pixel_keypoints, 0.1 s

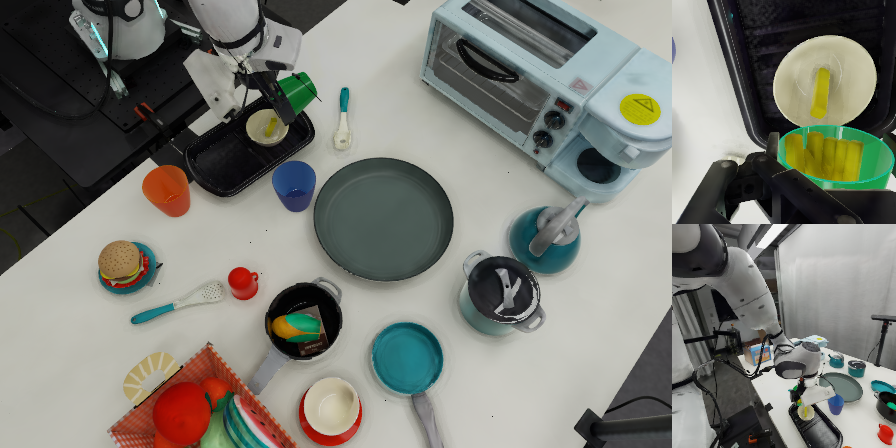R -110 -222 986, 17 31 93, -54 -77 35, 78. Camera 857, 0 -45 -89

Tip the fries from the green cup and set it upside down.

R409280496444345502429314489
